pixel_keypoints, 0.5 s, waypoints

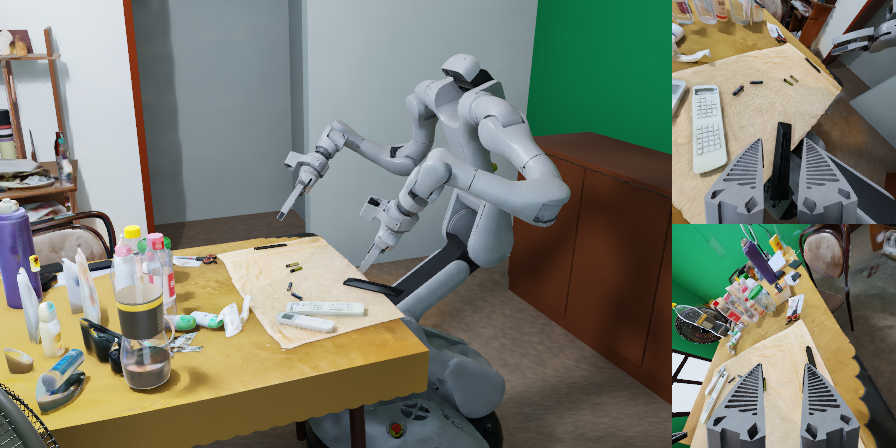R -176 -38 2136, -50 79 -35, -23 27 94, 73. L 88 102 1819, -38 60 71, 38 -60 71, 70. Camera 827, 0 -94 -34

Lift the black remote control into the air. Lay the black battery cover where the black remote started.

R447446488438497508435496503 L541511513534549504524569506
